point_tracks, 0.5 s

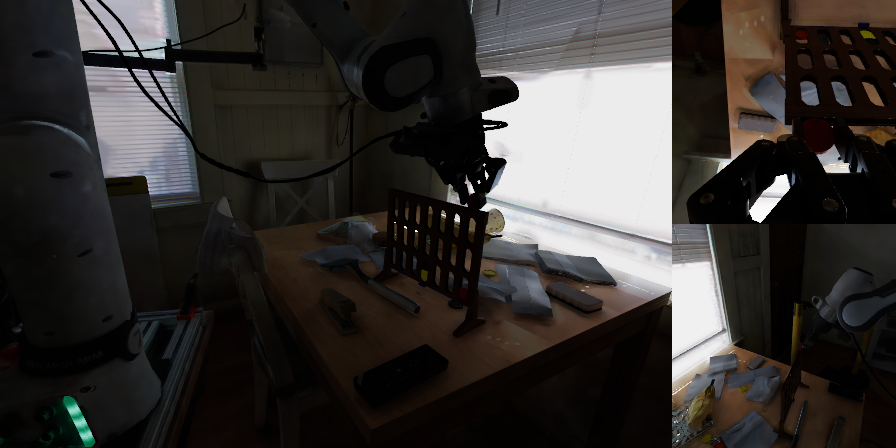R 253 -45 635, 36 77 52, -57 -25 78, 31. Camera 422, 0 -95 -31
0: (461.4, 141.4, 0.573)
1: (485.2, 202.3, 0.615)
2: (460.7, 196.8, 0.655)

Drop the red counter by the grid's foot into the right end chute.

0: (462.0, 144.7, 0.577)
1: (482.4, 204.8, 0.623)
2: (463.5, 200.4, 0.654)
